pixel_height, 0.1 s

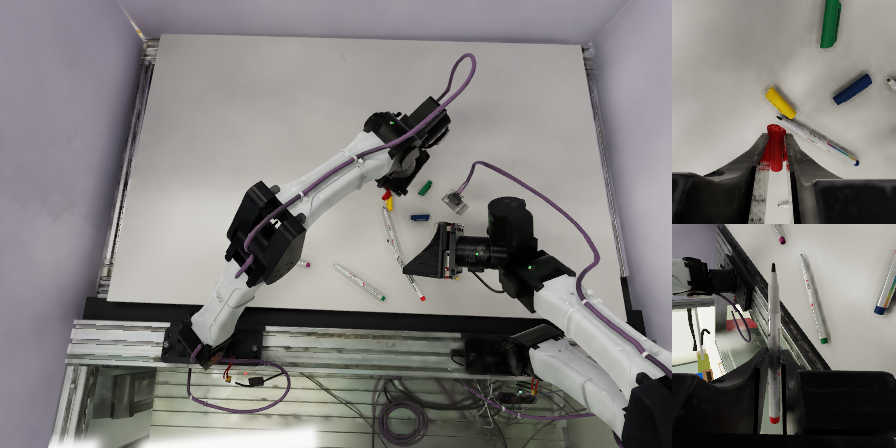R 137 768 152, -89 43 17, 46 86 22, 9. L 116 802 330, 22 95 20, 78 -5 -63, 14. Camera 880, -1 96 30, 100 1 0

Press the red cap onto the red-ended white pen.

R411267112500500500491 L393189103503466493486
